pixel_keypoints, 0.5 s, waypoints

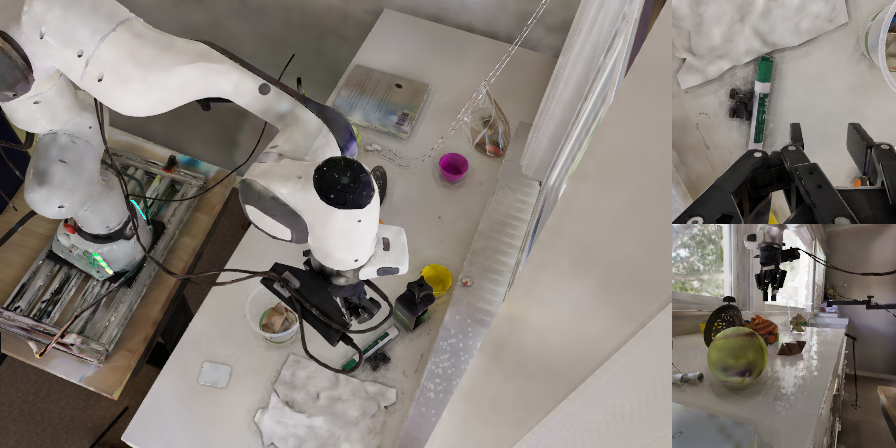R 8 134 962, 0 53 85, -74 -57 36, 39. Camera 1009, 0 -53 -85

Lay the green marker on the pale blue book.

R547598546555665539530626543
